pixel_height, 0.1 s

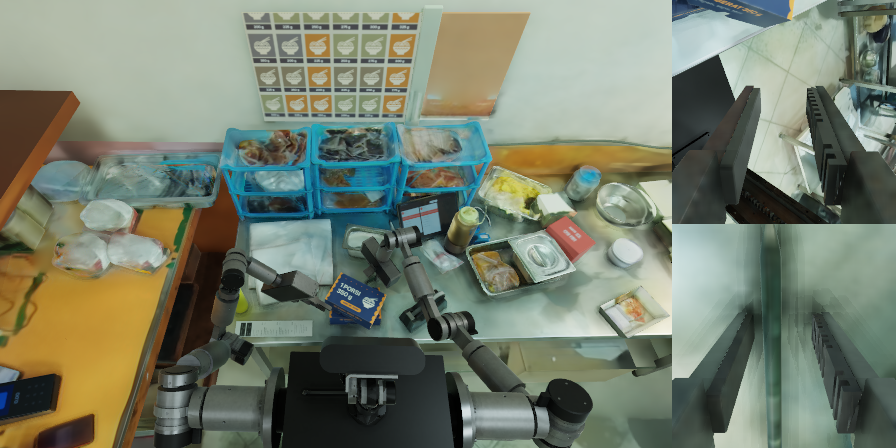R 119 1269 623, -8 99 12, -54 -14 83, 26. L -49 1065 422, 71 69 -17, 66 -72 -22, 21. Camera 1284, -1 83 56, 100 1 0

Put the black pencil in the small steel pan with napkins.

R374276013500500500474 L325308217498501502501
